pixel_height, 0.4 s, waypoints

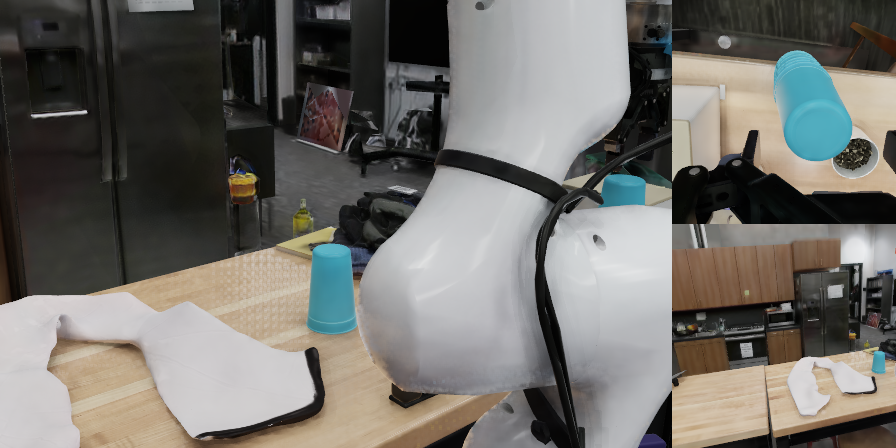R 400 249 1015, 0 100 0, -72 0 -70, 88. Camera 488, 0 31 95, 100 0 0

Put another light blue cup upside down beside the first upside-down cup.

R625195198500500500499
